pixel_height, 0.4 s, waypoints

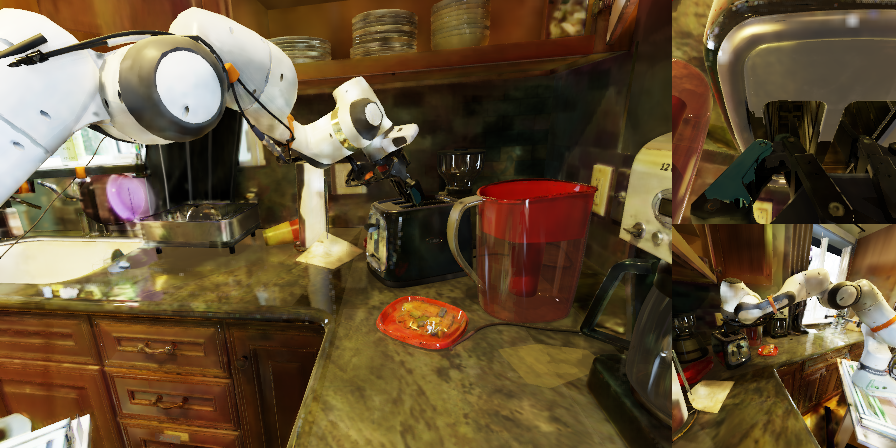R 197 202 829, 49 87 9, -21 2 98, 41. Camera 372, -1 27 96, 100 5 0

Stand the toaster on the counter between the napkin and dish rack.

R420209170502498500501
